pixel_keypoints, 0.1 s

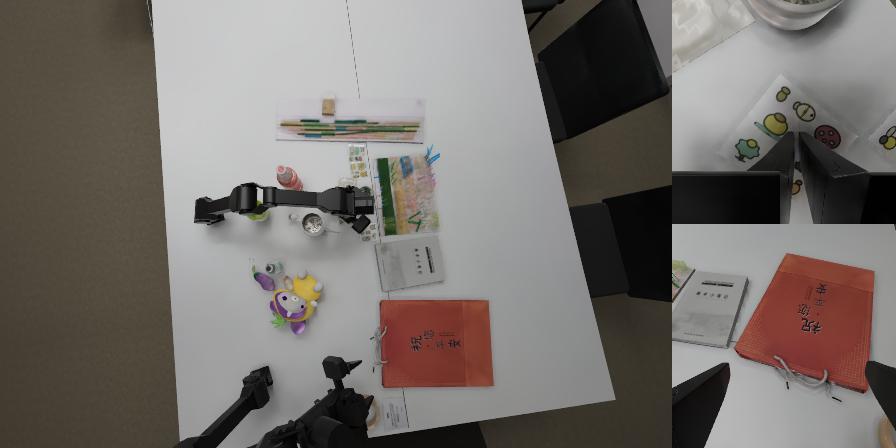R 71 401 660, 72 -16 67, 32 94 -11, 86. L 46 -40 971, 18 8 98, 73 65 -19, 3. Camera 983, 0 -12 -99

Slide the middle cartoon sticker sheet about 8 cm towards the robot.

R493778500 L507477484516488483509479487
